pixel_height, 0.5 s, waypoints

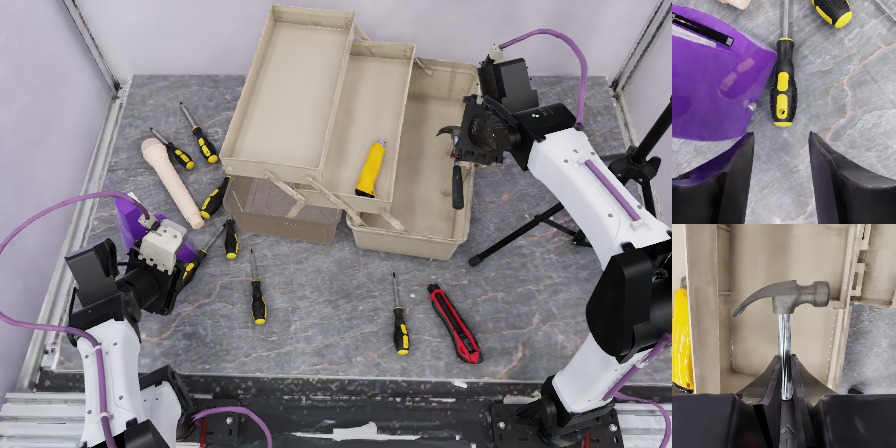R 188 766 578, -17 76 63, 96 28 -8, 8. L -314 885 400, 25 64 72, 89 15 -44, 38. Camera 962, -2 87 50, 100 3 0

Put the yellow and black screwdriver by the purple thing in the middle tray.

R450117181519510505492 L170278077501500500499
